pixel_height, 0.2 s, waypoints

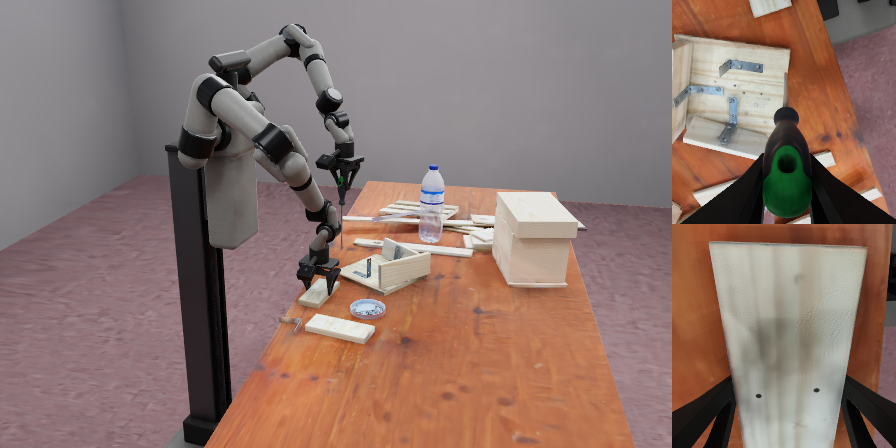R -48 827 1716, -1 100 1, -93 -1 38, 64. L 24 564 1874, 0 100 0, -79 0 62, 24. Camera 847, 0 34 94, 100 0 0

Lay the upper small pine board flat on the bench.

R320290020499500500486 L344186283500500500489
